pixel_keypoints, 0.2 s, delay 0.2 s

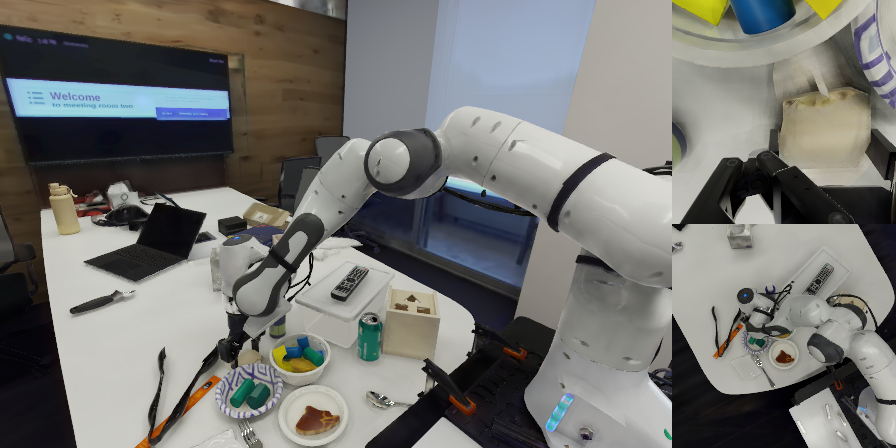R -240 358 867, -3 94 33, -51 27 -81, 70. Camera 641, 3 -94 -33

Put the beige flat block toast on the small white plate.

R407602481417654463403670500
